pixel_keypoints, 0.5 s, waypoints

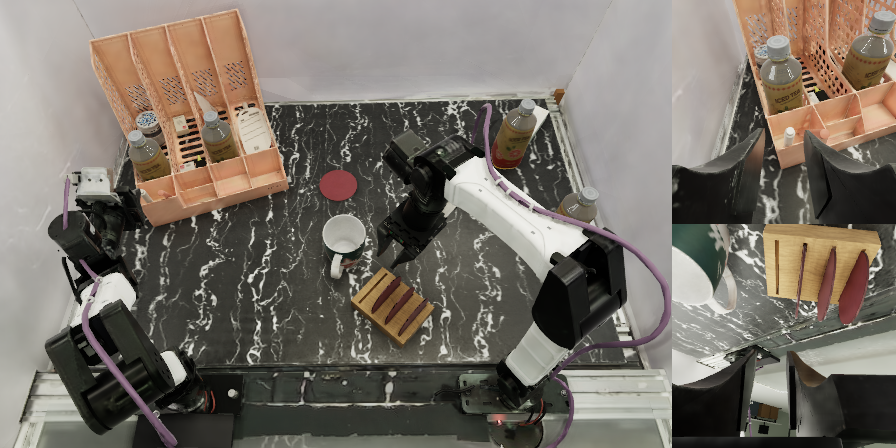R 101 56 855, -16 52 84, 74 62 -25, 29. L -412 -63 924, -3 -82 57, 100 -1 4, 34. Camera 938, -3 -51 -86

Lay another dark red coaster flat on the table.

R571516540548562531567583527 L277529500304452500280452500
